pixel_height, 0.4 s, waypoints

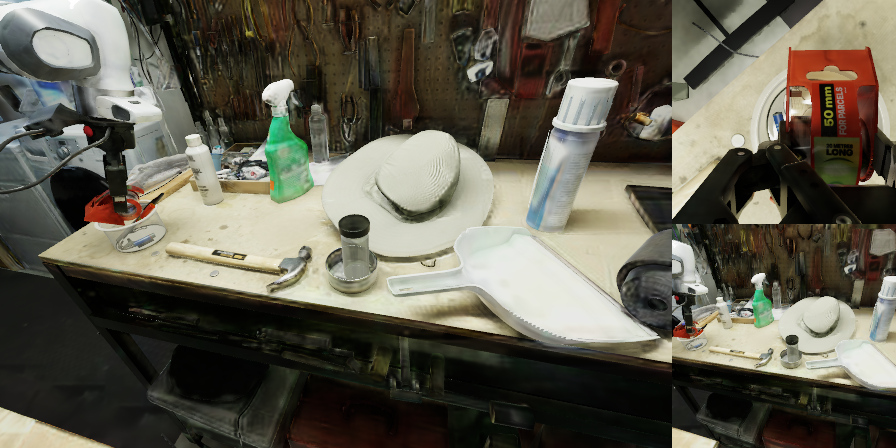R -459 285 541, -23 96 -17, -54 2 84, 56. Camera 379, -4 56 82, 100 7 0

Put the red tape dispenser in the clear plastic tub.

R121204090502500499460
